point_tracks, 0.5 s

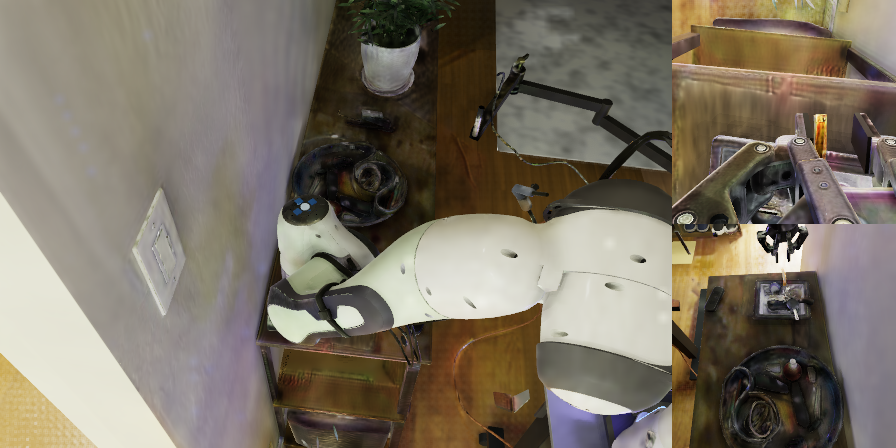R -49 191 1090, -1 63 78, -100 -3 2, 31. Camera 1046, 0 -63 -78
0: (308.8, 289.9, 0.996)
1: (324.0, 323.9, 1.089)
2: (297.5, 323.0, 1.090)

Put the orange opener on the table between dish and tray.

0: (307.0, 290.0, 1.025)
1: (322.0, 322.6, 1.118)
2: (296.0, 322.7, 1.118)
